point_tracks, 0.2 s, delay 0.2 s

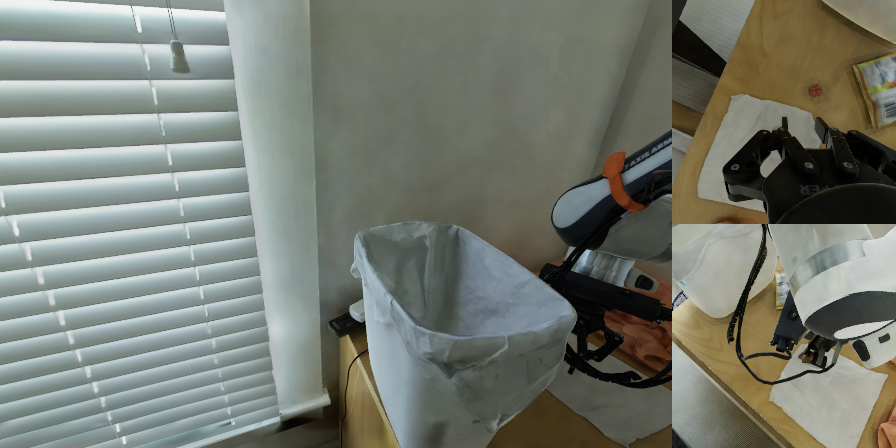R 416 256 548, -24 96 17, -65 -28 70, 46. Camera 506, -1 -92 -39
0: (580.3, 301.5, 0.528)
1: (578.0, 370.7, 0.524)
2: (536.7, 349.4, 0.571)

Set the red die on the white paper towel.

0: (566.5, 302.9, 0.515)
1: (565.8, 374.2, 0.511)
2: (524.1, 352.7, 0.557)
